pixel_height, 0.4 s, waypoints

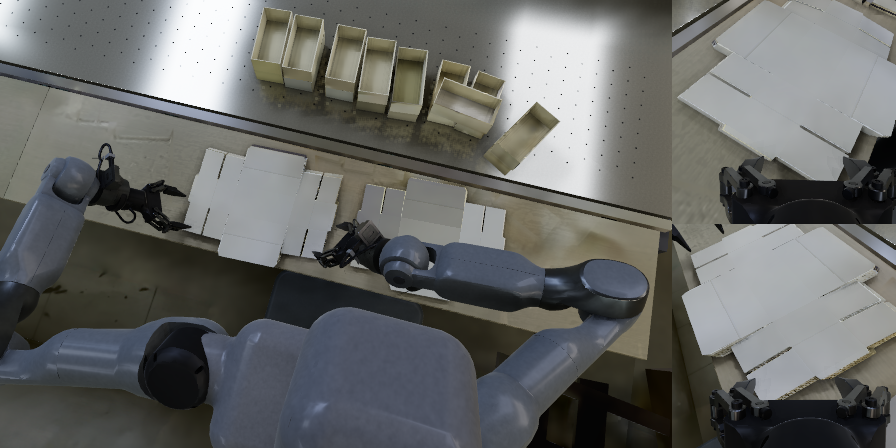R -25 1169 230, -53 80 29, 64 15 75, 89. L -373 1171 302, 61 79 1, 27 -19 -94, 89. Camera 1208, 0 97 22, 100 0 0

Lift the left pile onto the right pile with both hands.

R326242015499500500500 L189214016500500500500
